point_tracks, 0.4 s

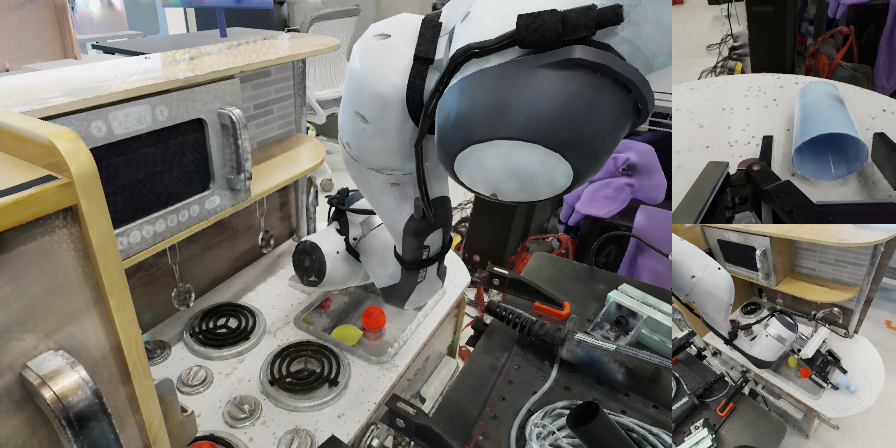R 148 57 944, 56 -1 83, 79 30 -53, 72. Camera 524, 0 -88 -48
0: (380.7, 256.1, 0.844)
1: (389.6, 245.0, 0.968)
2: (429.5, 259.9, 0.920)

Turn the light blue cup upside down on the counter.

0: (386.4, 238.1, 0.837)
1: (391.9, 239.1, 0.963)
2: (432.1, 253.4, 0.914)
